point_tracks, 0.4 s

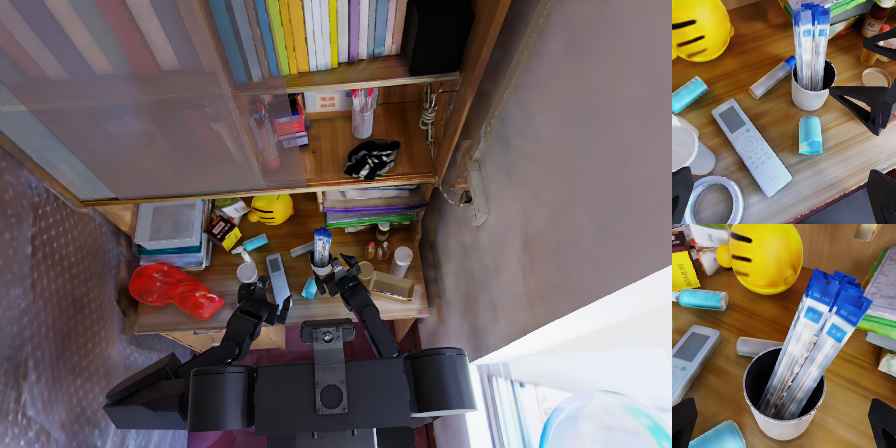R -22 130 1318, -49 -51 71, 83 -51 21, 99. L -178 191 1173, 29 -38 88, 93 33 -17, 99. Camera 1391, -2 -43 -90
0: (348.4, 288.6, 1.233)
1: (313.1, 275.2, 1.305)
2: (344.7, 255.3, 1.330)
10: (252.9, 316.3, 1.067)
11: (292.2, 299.6, 1.163)
12: (253.9, 284.5, 1.183)

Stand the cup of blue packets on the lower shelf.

0: (344.2, 285.6, 1.267)
1: (310.0, 272.3, 1.339)
2: (341.0, 253.2, 1.364)
10: (252.9, 316.3, 1.067)
11: (292.3, 299.6, 1.163)
12: (253.8, 284.5, 1.183)
